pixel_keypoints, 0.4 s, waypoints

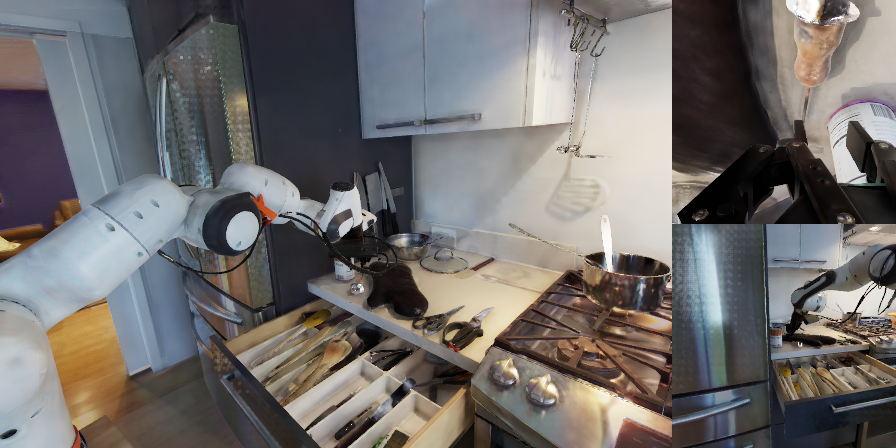R 73 148 1159, 16 75 64, -98 2 22, 36. Camera 506, -8 -97 -25

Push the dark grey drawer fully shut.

R484544364502593351483587368
